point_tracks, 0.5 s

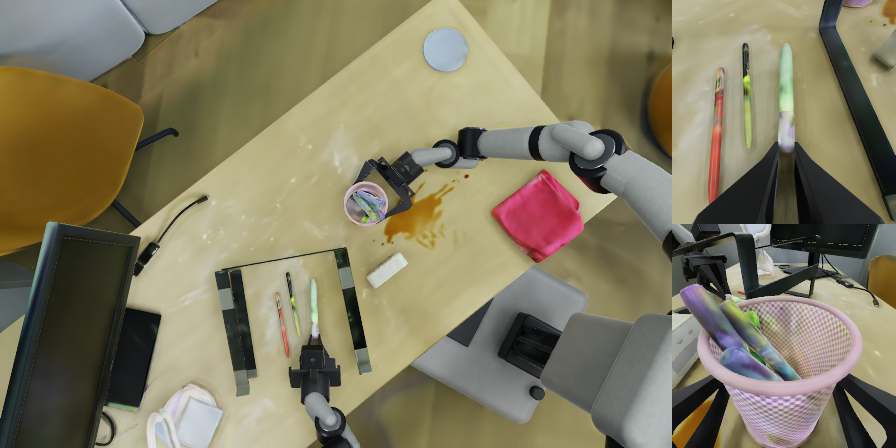R 64 -42 1157, -75 65 13, -65 -75 4, 84. L -44 245 1164, -2 -72 69, 100 -3 0, 13. Camera 1200, 0 -7 -100
0: (410.2, 165.8, 1.142)
1: (382.7, 222.8, 1.155)
2: (350.2, 185.4, 1.159)
10: (315.2, 393.7, 1.081)
11: (323.2, 340.2, 1.164)
12: (307.4, 340.7, 1.164)

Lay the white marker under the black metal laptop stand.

0: (410.1, 165.8, 1.142)
1: (381.6, 221.5, 1.155)
2: (351.2, 186.5, 1.159)
10: (314.1, 394.0, 1.083)
11: (324.6, 340.5, 1.167)
12: (302.7, 341.5, 1.167)
